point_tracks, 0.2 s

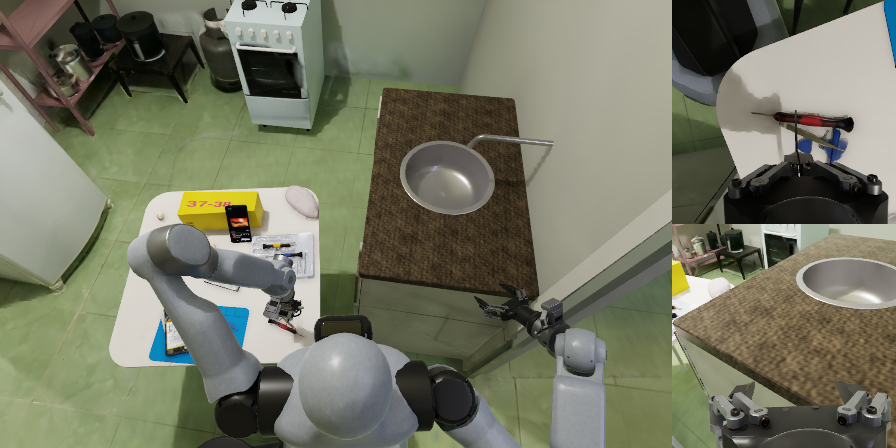R 444 196 1131, -36 -32 88, 90 -38 23, 90. L -151 300 1284, 2 53 85, -96 -23 17, 2. Camera 1317, -2 -52 -85
0: (519.8, 312.2, 1.025)
1: (472.6, 298.9, 1.118)
2: (502.9, 283.2, 1.143)
10: (285.9, 301.2, 1.182)
11: (287.5, 313.3, 1.286)
12: (293.7, 315.1, 1.282)

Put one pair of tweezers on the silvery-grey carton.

10: (285.6, 300.0, 1.176)
11: (287.6, 312.1, 1.280)
12: (293.2, 313.7, 1.277)
